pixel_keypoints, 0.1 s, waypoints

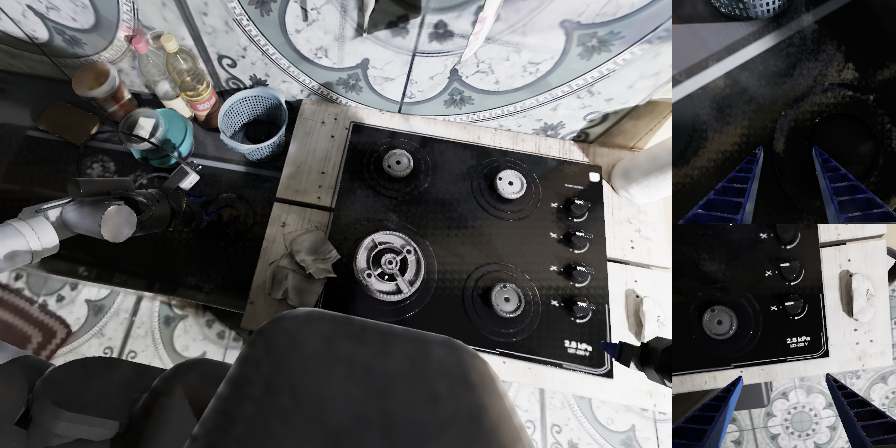R 440 190 488, 8 6 99, 96 27 -9, 86. L -320 -48 843, 40 -16 90, 74 64 -21, 50. Camera 800, 0 -32 -95

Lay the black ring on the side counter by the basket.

R874745501760676501837710500 L331479484382486485362457488
